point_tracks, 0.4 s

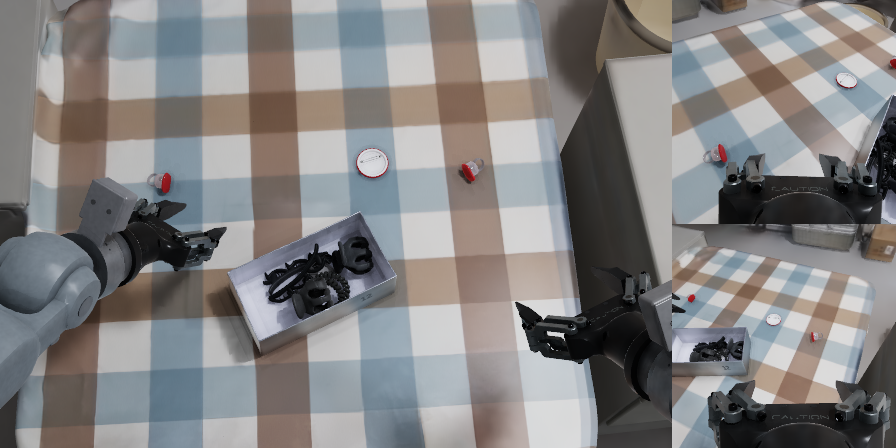R 226 66 987, -29 -29 91, 91 -39 16, 89. L -165 -6 1183, 40 -21 89, 84 47 -26, 61. Camera 1171, 0 -38 -93
0: (621.2, 333.5, 0.877)
1: (509.4, 309.5, 0.978)
2: (601.7, 266.8, 0.995)
10: (146.0, 241.4, 1.076)
11: (228.7, 234.9, 1.173)
12: (175.3, 203.7, 1.194)

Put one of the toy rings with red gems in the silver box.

0: (621.2, 333.9, 0.877)
1: (509.0, 309.9, 0.978)
2: (602.4, 266.7, 0.995)
10: (142.3, 211.7, 1.090)
11: (206.6, 202.0, 1.202)
12: (144.0, 191.1, 1.212)
